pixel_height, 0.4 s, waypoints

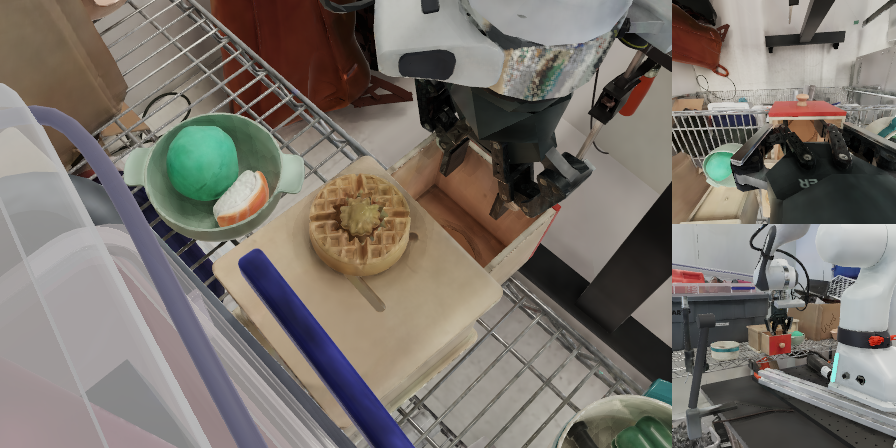R 108 486 280, 1 100 2, 67 1 -74, 50. Camera 569, -1 89 45, 100 1 0

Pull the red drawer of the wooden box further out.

R490174090499500501501
